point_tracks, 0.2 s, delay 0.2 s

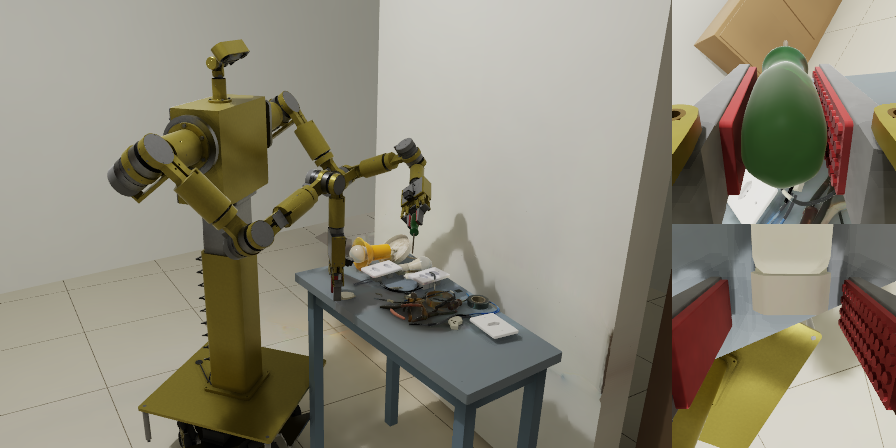R 0 211 1911, -1 94 34, 14 34 -93, 48. L 236 -3 1860, -13 58 -80, -72 50 48, 24. Camera 873, 0 -94 -34
0: (336.3, 256.7, 1.870)
1: (334.4, 287.9, 1.943)
2: (337.5, 297.8, 1.879)
10: (415.9, 200.7, 1.956)
11: (409.2, 226.6, 1.870)
12: (420.8, 219.2, 1.849)

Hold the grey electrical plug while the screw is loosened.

0: (336.1, 257.0, 1.869)
1: (334.5, 289.1, 1.937)
2: (337.1, 297.2, 1.884)
10: (415.9, 200.7, 1.956)
11: (412.4, 224.6, 1.865)
12: (417.6, 221.2, 1.855)
